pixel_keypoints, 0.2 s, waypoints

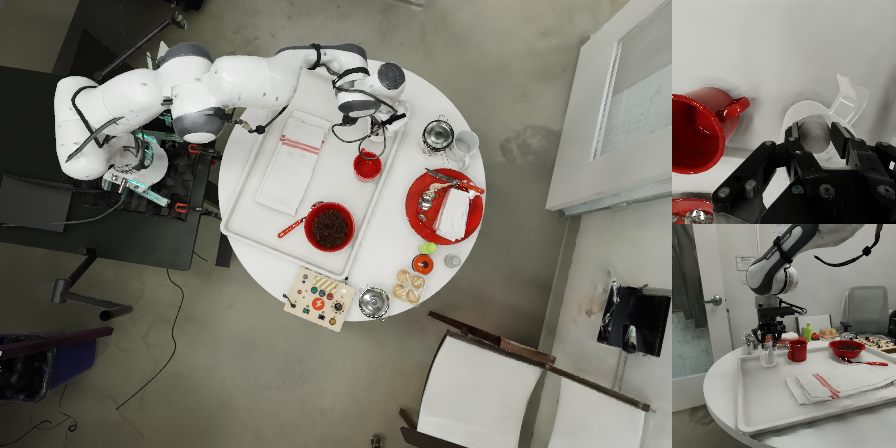R 129 -323 1314, -2 11 99, 22 -97 11, 36. Camera 1351, 0 -11 -99

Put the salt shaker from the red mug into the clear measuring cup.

R546331507542356508542348505
